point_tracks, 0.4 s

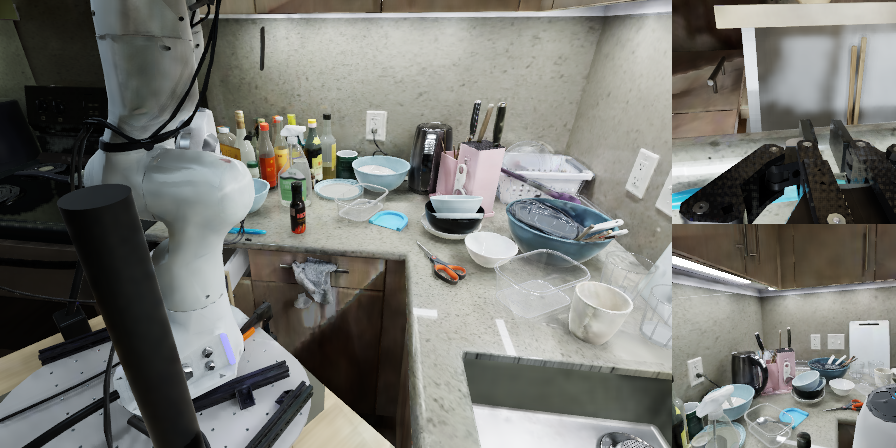R -356 22 1025, -8 84 54, -98 -16 10, 18. Camera 544, 0 -88 -47
0: (205.0, 194.4, 0.960)
1: (216.0, 233.1, 1.023)
2: (203.2, 230.9, 1.027)

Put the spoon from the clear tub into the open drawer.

0: (232.1, 159.4, 0.929)
1: (246.4, 201.2, 0.990)
2: (231.8, 199.8, 0.998)
